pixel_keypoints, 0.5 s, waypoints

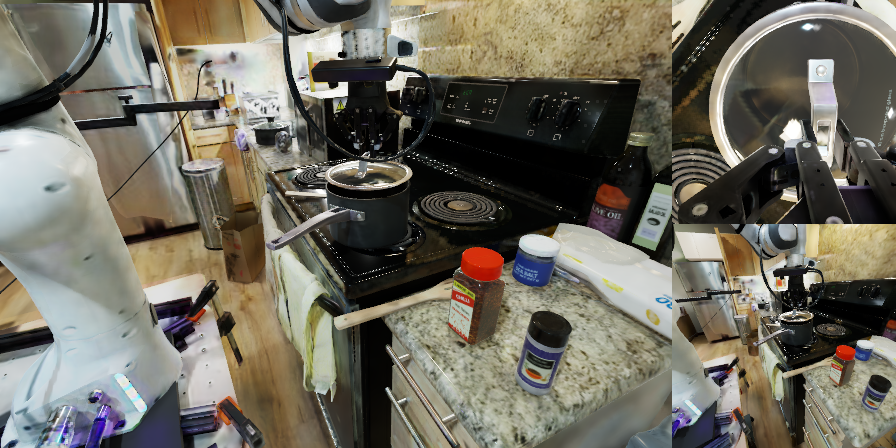R 65 -138 658, 6 89 46, -91 -14 40, 18. Camera 361, -6 -89 -45

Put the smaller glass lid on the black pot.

R529316508535410513526409502
